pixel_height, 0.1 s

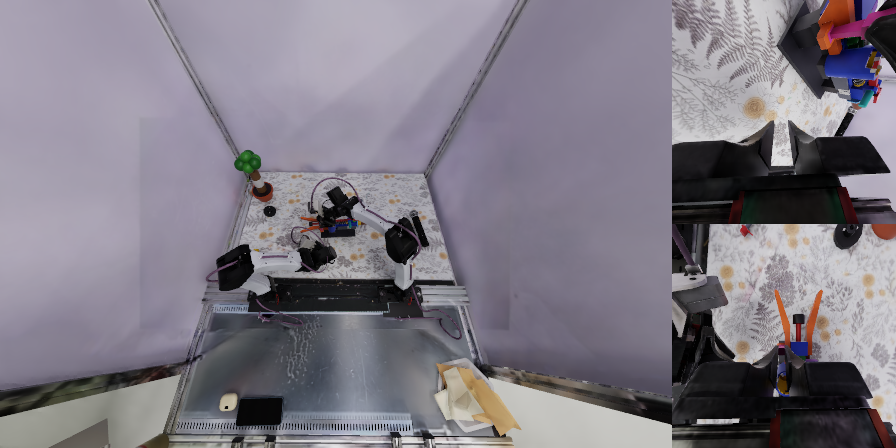R -74 839 477, -76 65 -4, -7 -1 100, 12. L -36 915 367, 13 72 68, 56 -62 55, 22. Camera 972, 0 87 50, 100 0 0

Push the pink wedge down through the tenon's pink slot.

R321226126500500500488 L329252057500500500499
